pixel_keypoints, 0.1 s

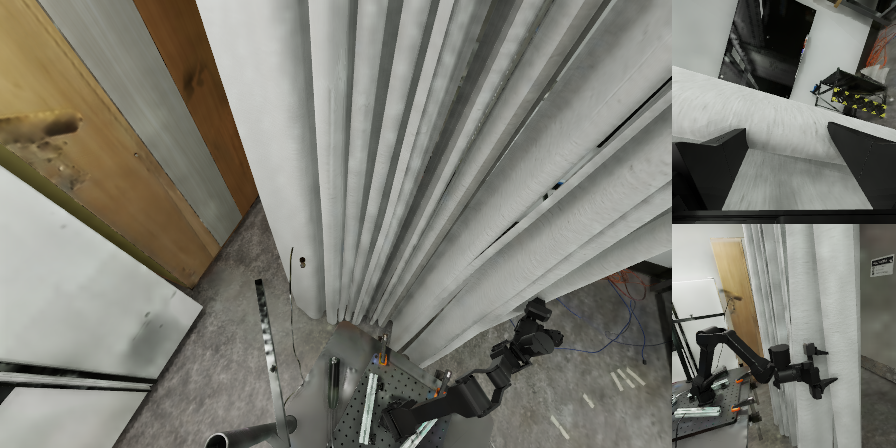R 669 266 932, 62 -65 44, 22 68 70, 86. Camera 1127, 0 -52 -86

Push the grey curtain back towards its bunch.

R688669493705611489695637497
